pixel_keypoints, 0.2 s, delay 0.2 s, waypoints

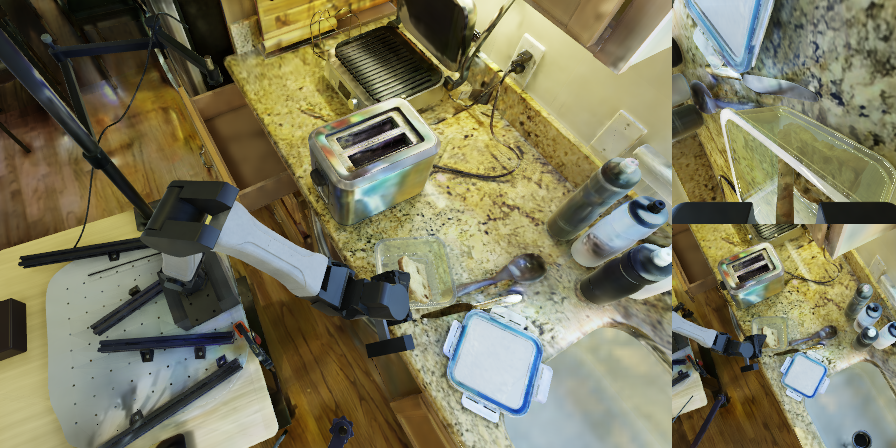R 146 111 786, 71 8 70, -68 37 64, 7. Camera 826, 0 -46 -89

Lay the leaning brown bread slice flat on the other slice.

R531579501573575498566579494
